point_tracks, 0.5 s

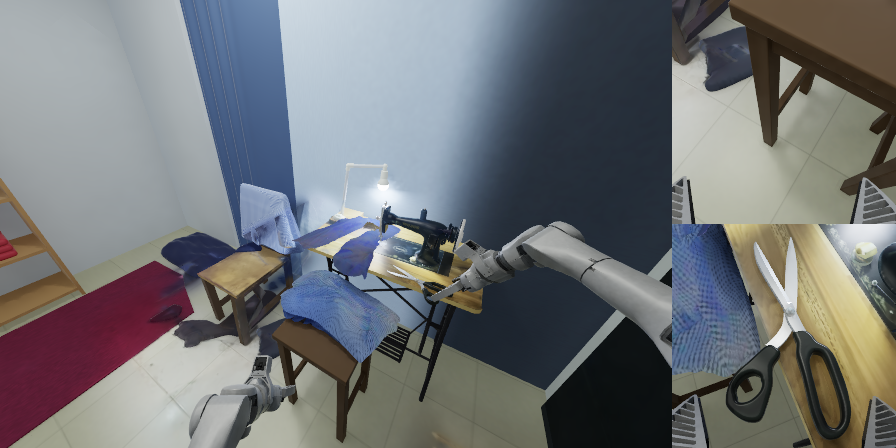R 384 231 817, -30 54 79, 80 -31 51, 119. L -202 541 762, 0 50 87, 100 -1 0, 119. Base. Camera 659, 0 -87 -50
0: (470.8, 277.3, 0.723)
1: (433.5, 298.9, 0.782)
2: (455.7, 281.1, 0.853)
10: (264.3, 394.0, 0.658)
11: (295.5, 388.6, 0.762)
12: (253.1, 389.3, 0.762)
base: (0.000, 0.000, 0.000)

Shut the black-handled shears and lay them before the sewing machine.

0: (461.4, 281.5, 0.754)
1: (426.4, 302.2, 0.813)
2: (448.7, 284.8, 0.884)
